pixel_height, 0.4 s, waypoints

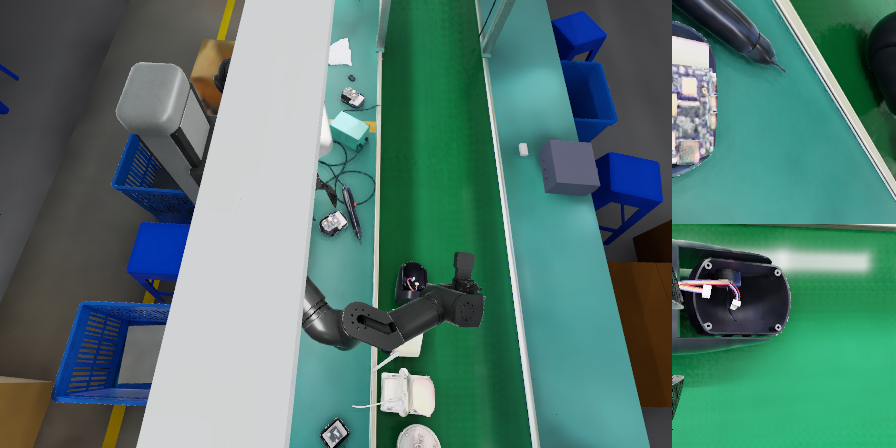R 332 1171 274, -2 92 38, 99 7 -11, 42. L -38 1307 591, 47 61 -63, -80 1 -59, 92. Camera 1368, 0 92 39, 100 0 0

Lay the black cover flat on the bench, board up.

R438287197500500500501 L329221047499498500500
